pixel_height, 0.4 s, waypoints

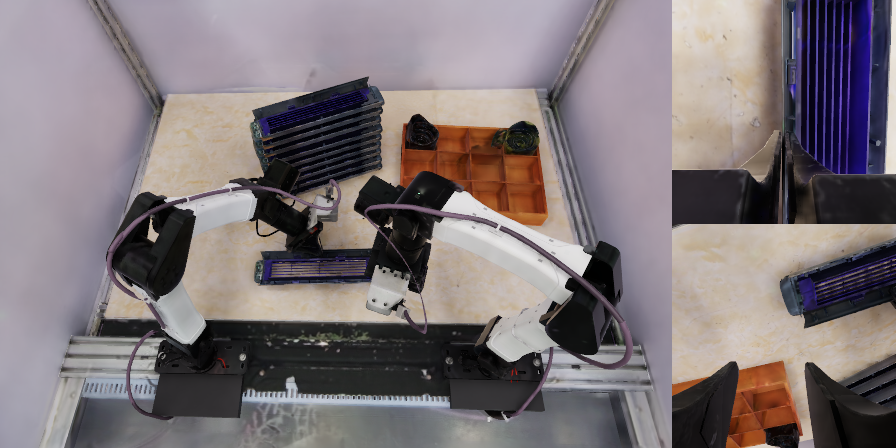R 75 772 337, -13 99 -9, -95 -10 31, 50. L -88 906 423, 73 65 -18, -1 -26 -97, 4. Camera 956, -5 88 48, 100 6 0

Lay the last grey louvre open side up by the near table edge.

R397260184500500500501 L324257047500500501496
